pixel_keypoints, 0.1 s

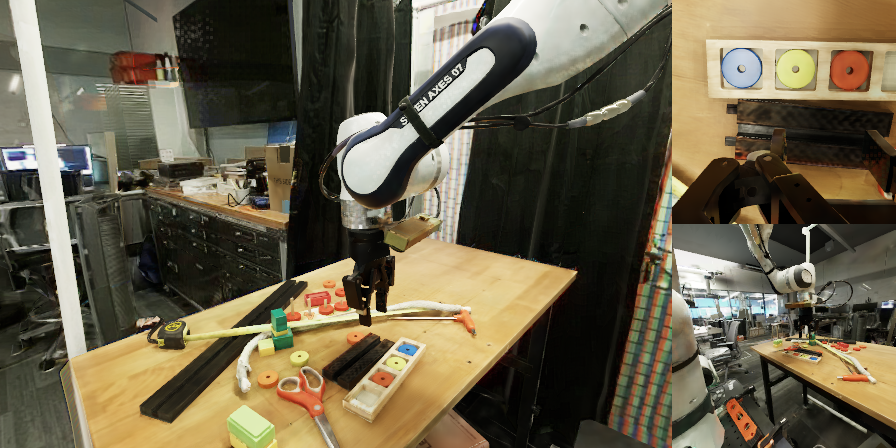R 69 164 626, 10 97 21, -60 22 -77, 50. Camera 423, -3 -97 -25

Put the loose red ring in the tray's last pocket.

R522518637534594623517610639
